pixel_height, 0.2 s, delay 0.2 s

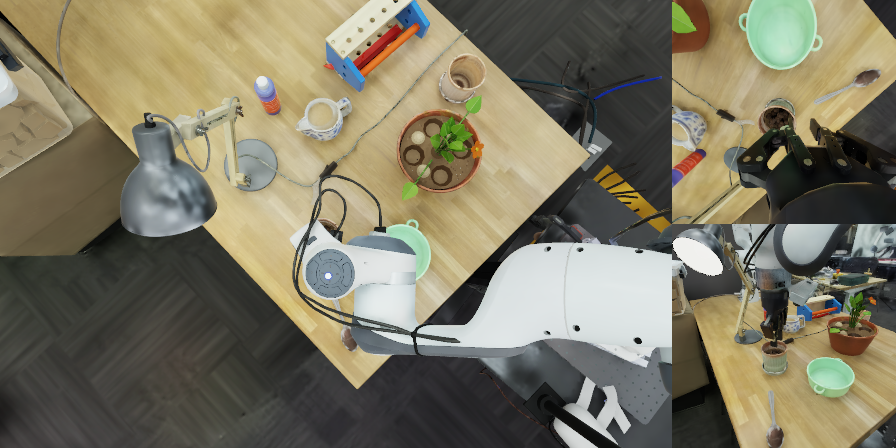R -11 886 -5, -1 100 5, -16 5 -99, 35. Camera 1051, 0 100 9, 100 0 0

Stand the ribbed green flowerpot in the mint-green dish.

R322258151503500498499
